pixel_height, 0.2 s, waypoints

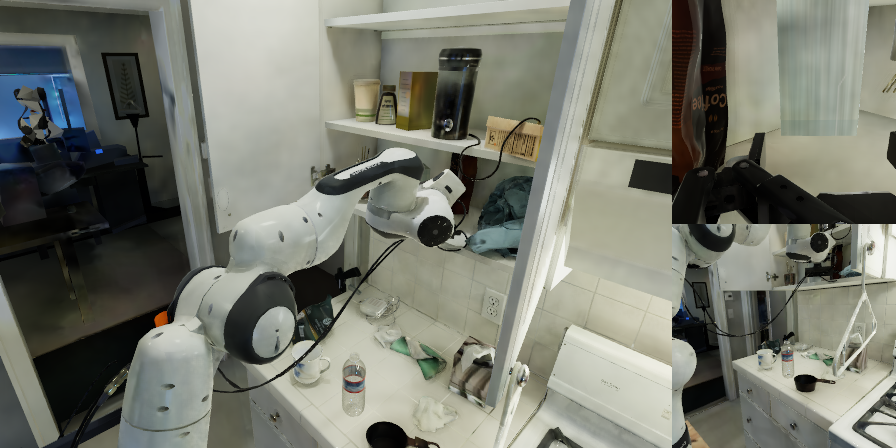R 229 306 1018, 11 0 99, -99 0 11, 88. Camera 895, 0 39 92, 100 0 0

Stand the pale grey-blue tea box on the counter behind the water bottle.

R418177590500501500501
